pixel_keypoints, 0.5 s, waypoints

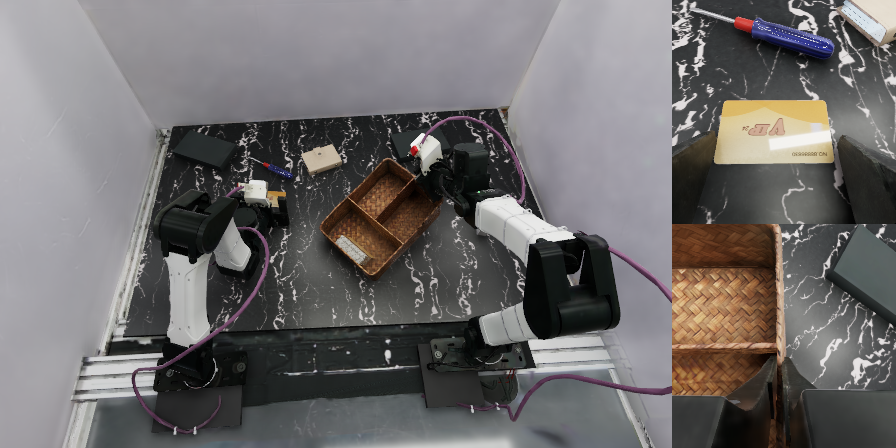R 208 -109 906, -48 -36 80, 69 -72 9, 5. L -192 -64 1032, 12 -77 63, 99 9 -8, 90. Camera 868, -1 -52 -86

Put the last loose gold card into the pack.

R618456500581439501585432500 L422521506450476512415471508
